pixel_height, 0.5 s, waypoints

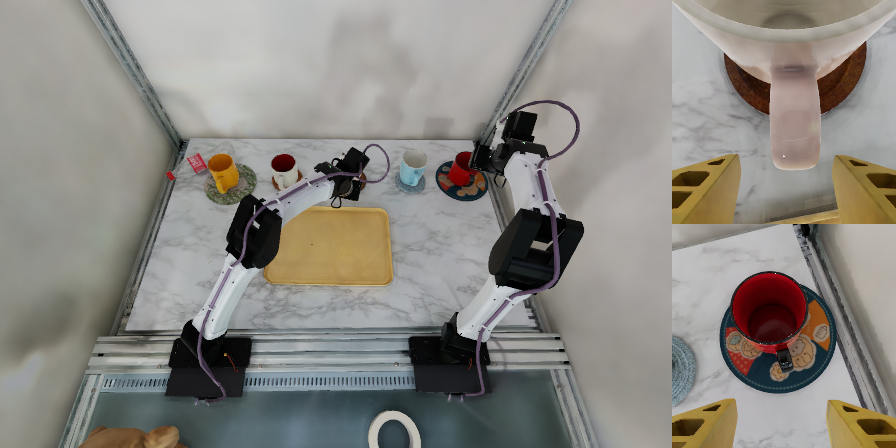R 436 660 589, 18 78 60, 96 -1 -28, 45. L 36 792 592, 10 83 54, 97 3 -23, 45. Camera 852, 1 86 50, 100 -1 0

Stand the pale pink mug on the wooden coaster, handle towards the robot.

R486163192500500500501 L345169172516510493501
